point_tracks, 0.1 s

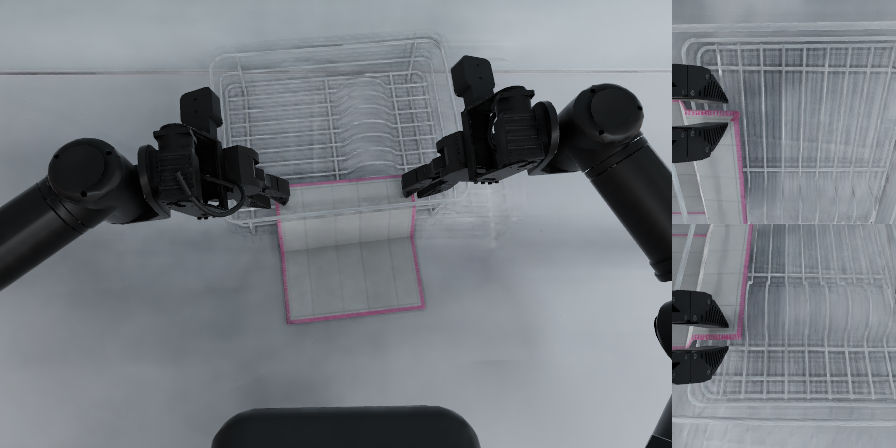R 132 -59 844, -38 24 89, 92 0 39, 21. L -103 -43 827, 30 17 94, 95 -19 -27, 22. Camera 854, 4 -29 -96
0: (458.0, 163.8, 0.737)
1: (404.5, 188.1, 0.836)
2: (425.6, 188.8, 0.852)
10: (237.9, 179.4, 0.715)
11: (284.9, 195.2, 0.822)
12: (261.5, 200.4, 0.833)

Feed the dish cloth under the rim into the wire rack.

0: (458.0, 163.8, 0.737)
1: (404.2, 188.2, 0.836)
2: (425.8, 188.8, 0.852)
10: (238.6, 180.7, 0.715)
11: (285.6, 196.5, 0.822)
12: (262.1, 201.7, 0.833)
